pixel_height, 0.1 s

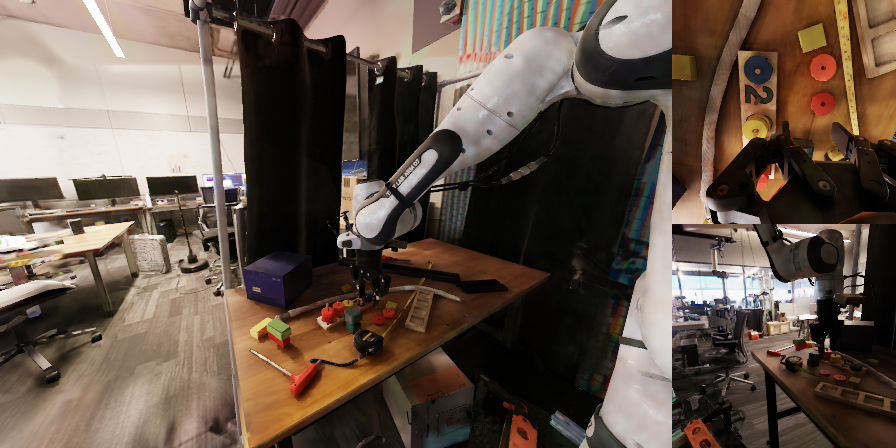R 87 383 598, 2 100 1, 62 -1 -78, 50. Camera 457, -1 24 97, 100 3 0

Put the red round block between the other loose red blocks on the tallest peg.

R380306058498499502499
